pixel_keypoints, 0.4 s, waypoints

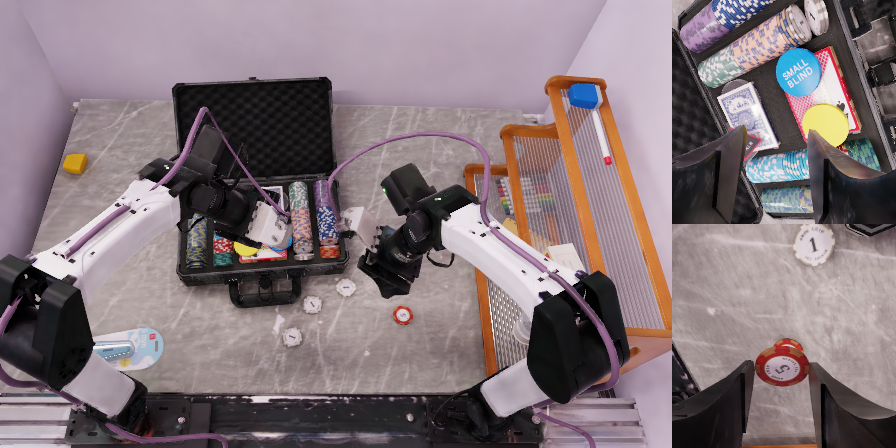R 92 104 928, -46 46 76, 26 -74 61, 38. L -140 -6 927, 55 27 79, -33 94 -9, 45. Camera 953, 5 -52 -86

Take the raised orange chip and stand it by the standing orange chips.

R561504497517577475515546470 L371498465430537455442499429
